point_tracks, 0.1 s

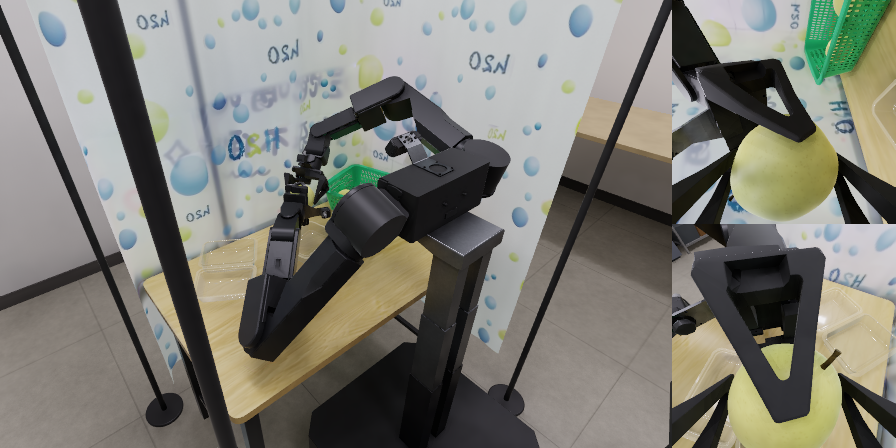R -109 -82 1264, -28 92 -29, -94 -20 28, 92. L -108 -85 1260, 14 -51 85, -1 86 52, 83. Camera 864, 0 -83 -56
0: (312.6, 164.4, 1.299)
1: (317.9, 201.2, 1.249)
2: (285.0, 194.7, 1.280)
10: (292.6, 215.6, 1.159)
11: (302.0, 211.1, 1.287)
12: (300.8, 181.5, 1.234)

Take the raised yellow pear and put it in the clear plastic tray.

0: (315.3, 158.6, 1.306)
1: (321.2, 194.9, 1.256)
2: (288.0, 188.8, 1.287)
10: (292.0, 216.2, 1.157)
11: (301.2, 210.5, 1.284)
12: (300.2, 182.9, 1.233)
